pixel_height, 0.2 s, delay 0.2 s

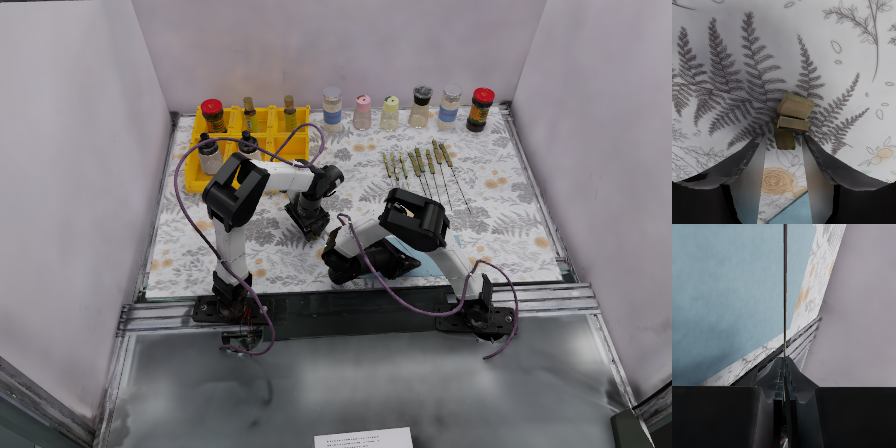R 205 1108 722, 75 43 50, 35 -90 26, 1. L -69 1138 833, -16 97 20, 78 0 62, 28. Camera 1155, 0 79 61, 100 0 0

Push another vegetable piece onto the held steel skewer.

R415262047500500500499 L312234018500500500495
